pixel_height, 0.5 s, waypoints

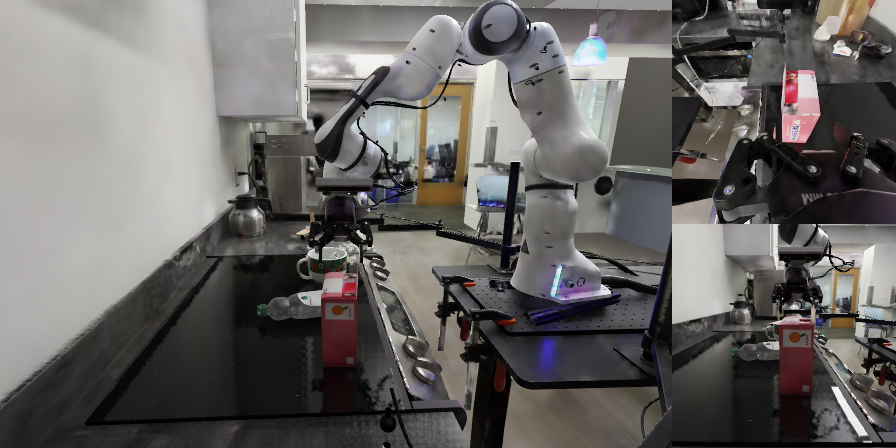R 11 277 758, 1 61 -79, -100 0 -1, 88. Camera 442, 0 24 97, 100 0 0

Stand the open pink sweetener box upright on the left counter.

R342285127501501500500
